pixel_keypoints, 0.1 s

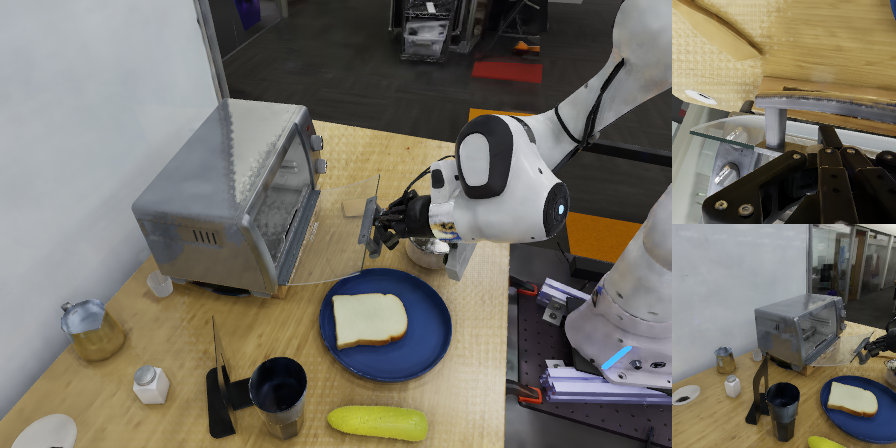R 76 -6 780, -59 4 81, -51 75 -41, 0. Camera 653, 0 -74 -68

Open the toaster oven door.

R586493502542492502537503502
